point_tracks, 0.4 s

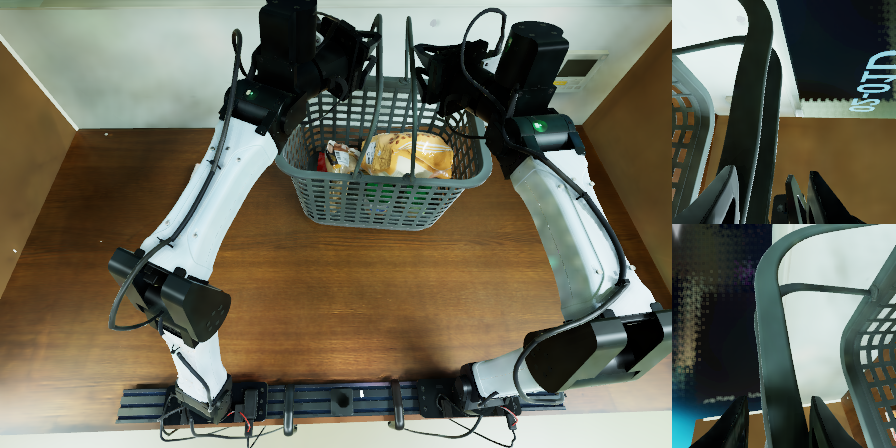R 140 -271 565, -49 -66 57, 7 62 78, 33. L 59 -283 549, 67 -56 49, 12 -57 -81, 33. Camera 802, 2 -48 -88
0: (472.4, 92.2, 0.496)
1: (422.6, 43.8, 0.544)
2: (418.7, 75.6, 0.585)
10: (321.4, 73.7, 0.489)
11: (376.3, 31.2, 0.527)
12: (369.3, 63.6, 0.570)

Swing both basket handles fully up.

0: (491.3, 97.5, 0.480)
1: (440.1, 31.4, 0.507)
2: (430.1, 88.6, 0.582)
10: (306.3, 85.4, 0.489)
11: (363.4, 41.7, 0.525)
12: (357.3, 75.8, 0.571)
